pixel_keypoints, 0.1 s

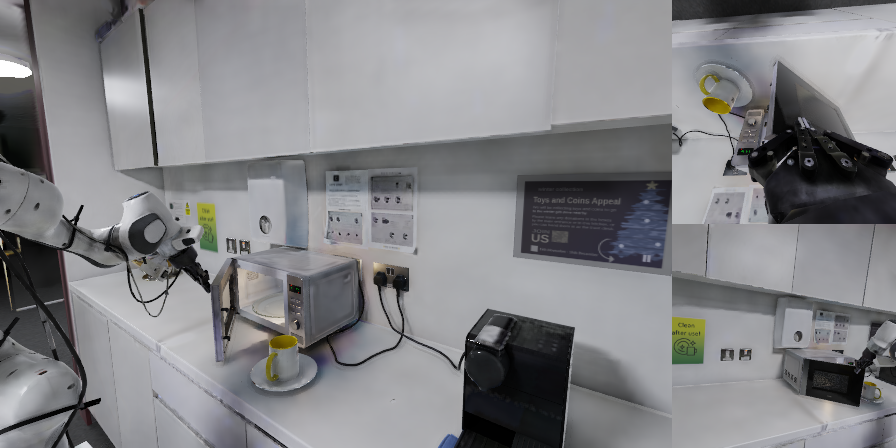R -393 198 1016, 36 79 50, -74 -9 67, 0. Camera 560, -2 -99 -14

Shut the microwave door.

R379554516401595520400594514
